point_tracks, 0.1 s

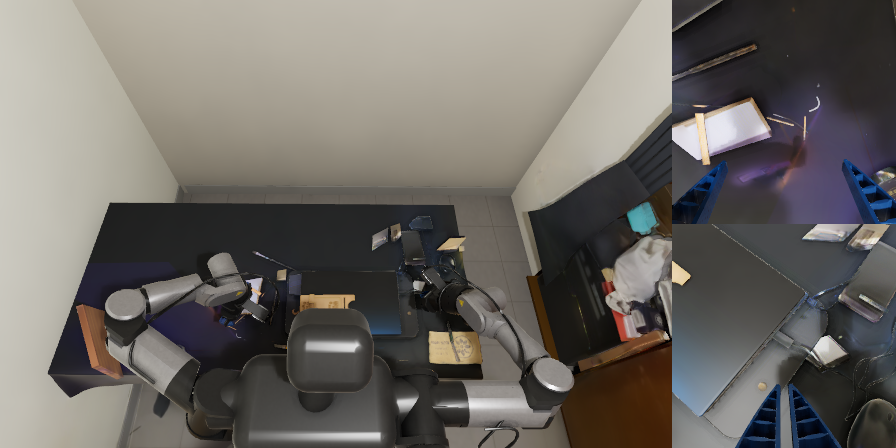R 294 239 1306, -35 9 93, 76 -56 34, 6. L -320 287 1289, -6 52 85, -42 76 -49, 87. Camera 1402, 0 -51 -86
0: (445.8, 298.5, 1.194)
1: (421.2, 297.7, 1.301)
2: (426.5, 292.8, 1.310)
10: (233.3, 298.0, 1.186)
11: (230.3, 325.3, 1.262)
12: (247.8, 297.1, 1.315)

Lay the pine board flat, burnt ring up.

10: (209.8, 301.0, 1.168)
11: (205.8, 328.5, 1.243)
12: (227.7, 299.4, 1.298)
